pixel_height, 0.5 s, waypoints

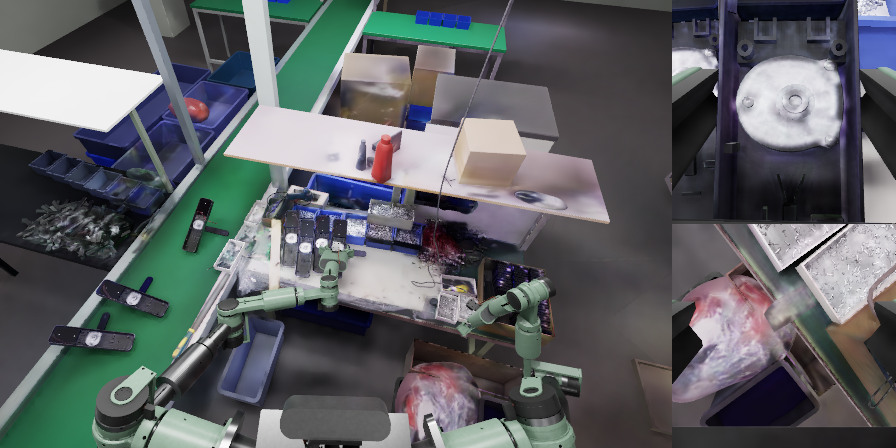R 474 1119 503, 0 96 27, 78 -17 60, 75. L 25 1153 825, 10 58 81, 99 0 -12, 61. Camera 1244, 1 77 63, 100 -2 0

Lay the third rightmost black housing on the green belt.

R470320124 L335240190501500500487
